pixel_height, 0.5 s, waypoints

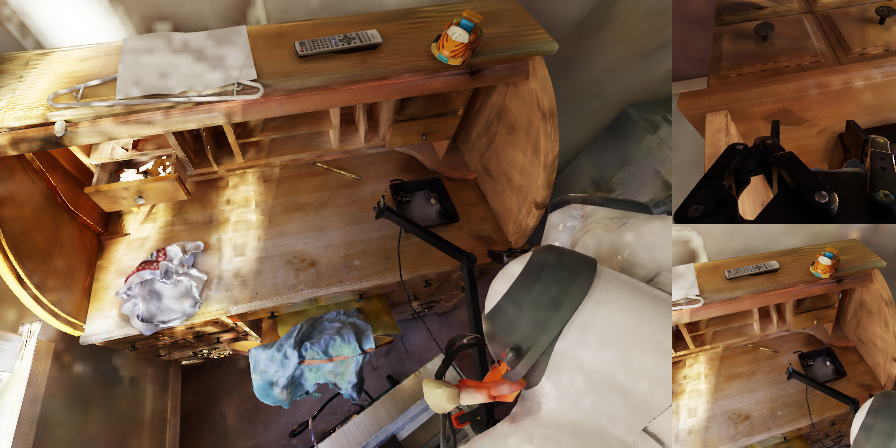R 448 780 350, -21 82 53, -98 -16 -14, 62. Camera 1026, 0 87 49, 100 0 0

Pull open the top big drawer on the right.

R502275191502498504499
